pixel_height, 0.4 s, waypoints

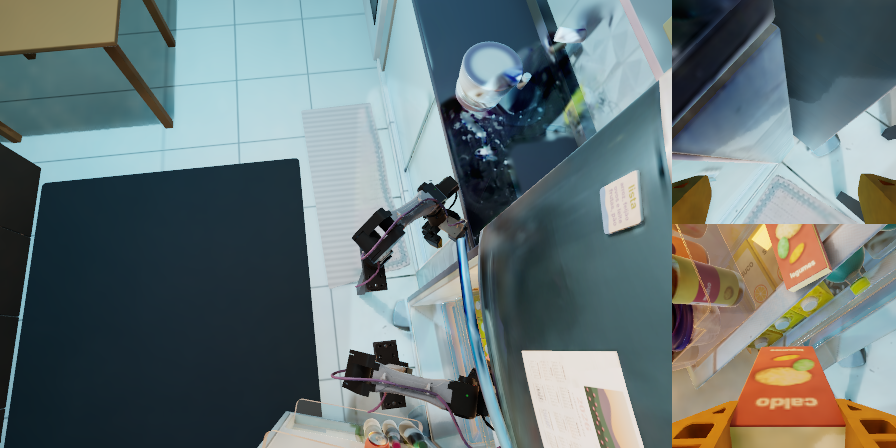R 419 1132 -71, 55 79 28, -39 54 -75, 41. L 377 1226 360, 51 74 -43, -69 5 -73, 70. Camera 1248, 0 95 31, 100 0 0

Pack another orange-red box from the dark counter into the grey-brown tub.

R519407197451492443490 L484224097513464495501
